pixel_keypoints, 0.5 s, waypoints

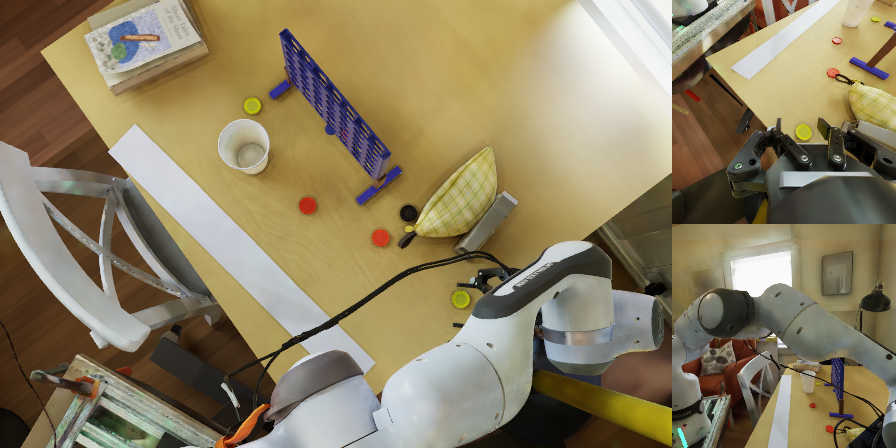R 222 145 1217, -68 1 73, 12 -98 13, 66. Camera 1266, 0 -12 -99

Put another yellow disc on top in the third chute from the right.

R684624527623646524629580522
